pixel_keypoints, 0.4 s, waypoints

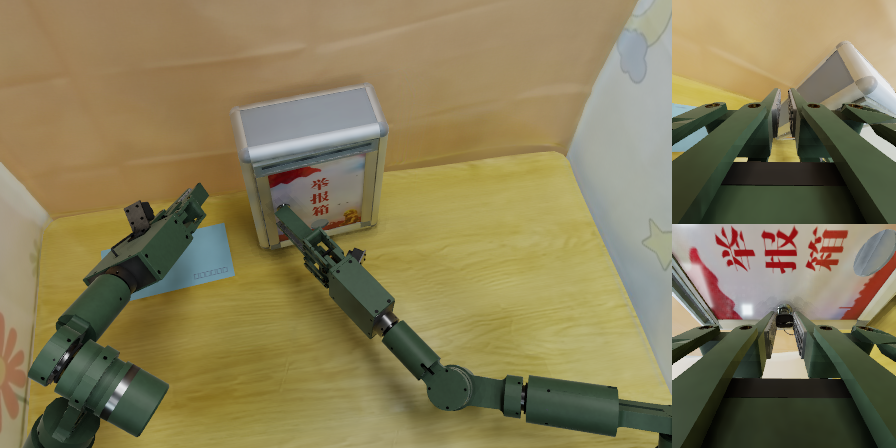R -75 -4 936, -66 -66 37, 0 49 87, 21. L -202 -39 864, 18 -47 86, 85 -37 -38, 9. Camera 953, 0 -50 -87

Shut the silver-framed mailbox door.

R503576500451487502453505498 L332447446382390453366390448
